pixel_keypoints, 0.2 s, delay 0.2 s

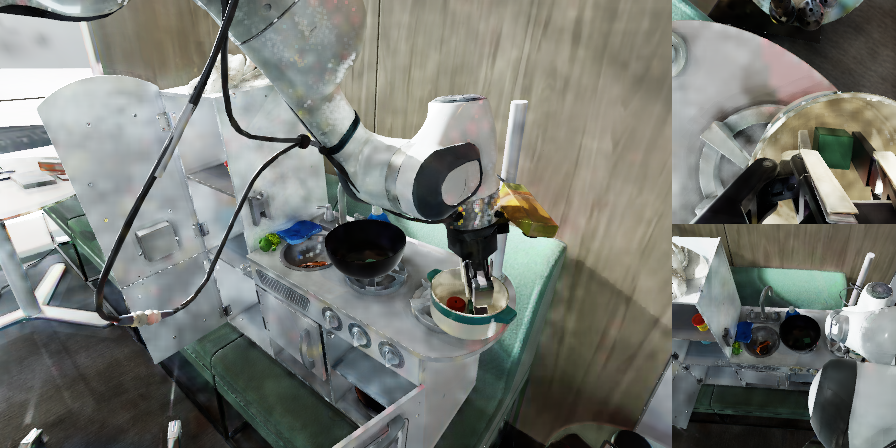R 242 132 631, 24 86 46, -11 49 -86, 35. Camera 880, 0 -90 -43

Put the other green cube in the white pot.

R631469456634550463641583452
